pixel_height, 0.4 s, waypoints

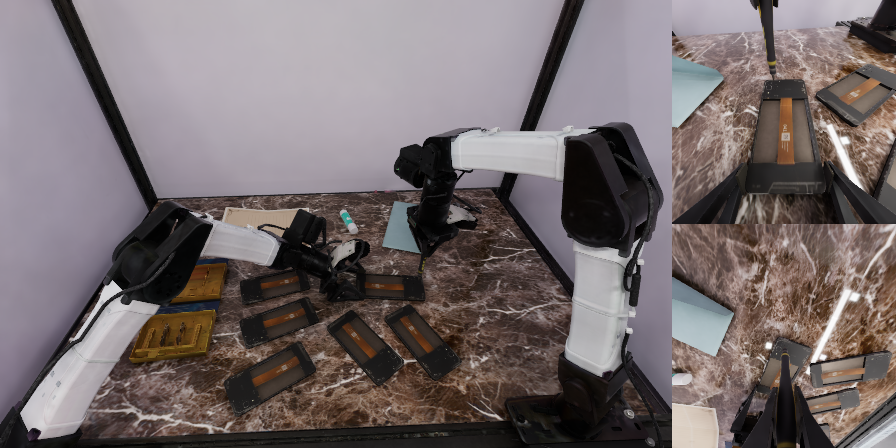R 189 510 534, 1 100 2, 30 1 -95, 15. L 49 609 528, 86 51 -6, -7 0 -100, 73. Camera 622, -1 63 78, 100 1 0

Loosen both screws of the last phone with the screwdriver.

R427250116500504501485 L360283012500500501489
